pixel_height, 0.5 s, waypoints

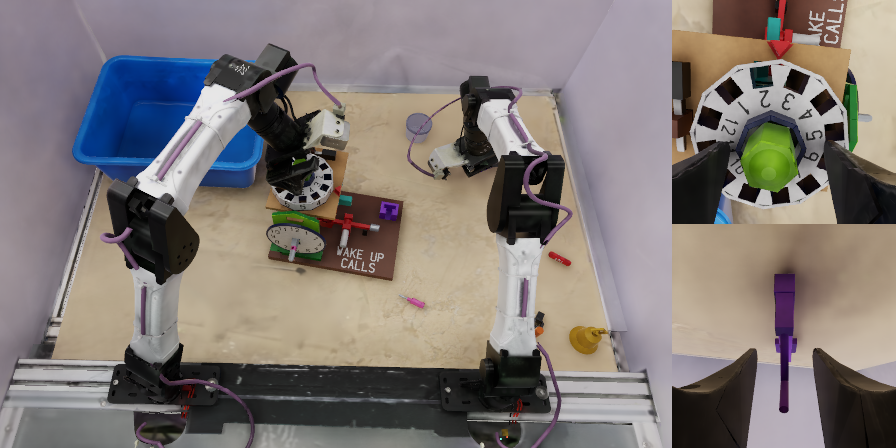R 379 919 673, 29 95 11, -38 1 92, 40. L -53 752 509, 55 83 -8, -8 -5 -100, 70. Camera 963, 1 88 47, 100 -2 0

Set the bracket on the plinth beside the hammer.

R493161022501500500499 L302159238508442488500
